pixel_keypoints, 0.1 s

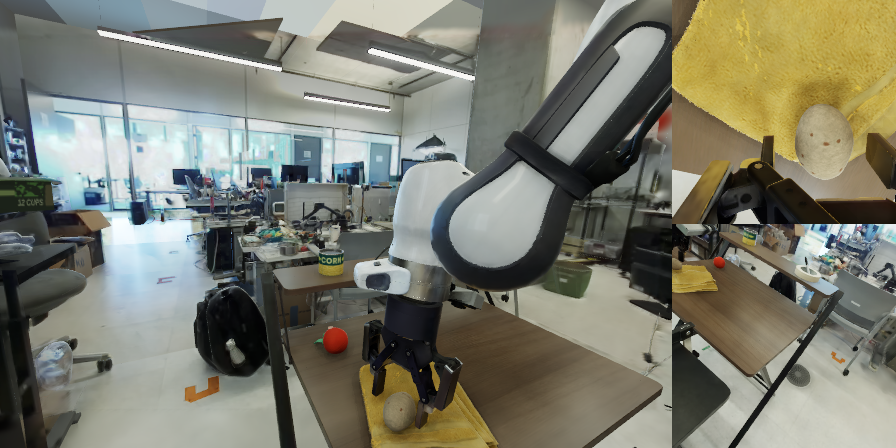R 91 262 394, -12 99 8, 68 14 -72, 70. Camera 372, 3 -98 -17

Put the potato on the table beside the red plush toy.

R575649496549753460578784533
